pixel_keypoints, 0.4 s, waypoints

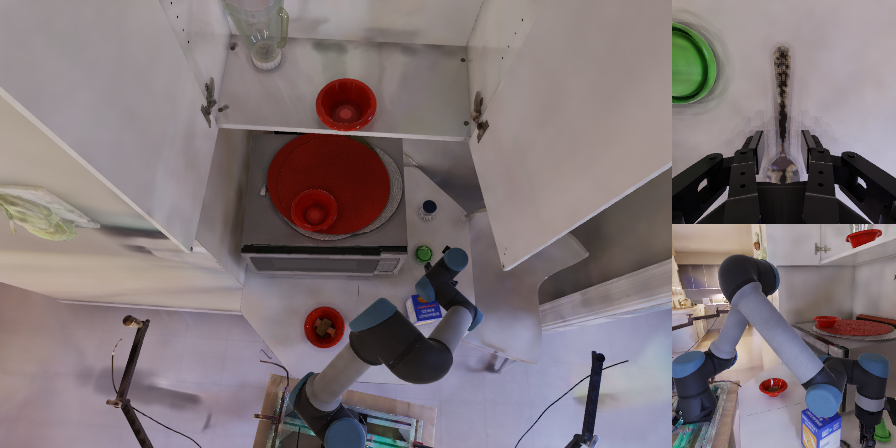R 387 214 1592, 0 36 93, 80 56 -21, 34. Camera 1596, 0 -36 -93

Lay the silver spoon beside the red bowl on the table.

R606573508593578507604590507
